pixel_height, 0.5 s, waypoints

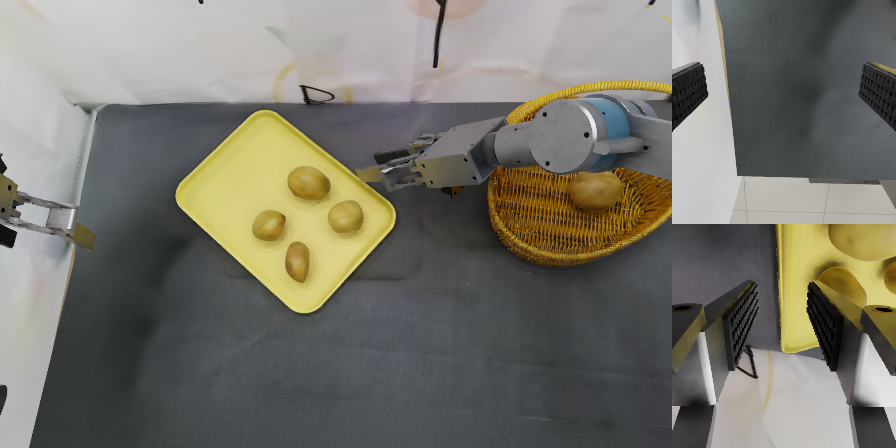R -10 704 319, -63 73 26, -65 -31 -70, 31. L -399 582 180, -2 100 -2, 100 2 -6, 91. Camera 768, -9 95 31, 100 9 0

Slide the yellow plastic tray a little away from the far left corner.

R363173038501499500494 L054242186
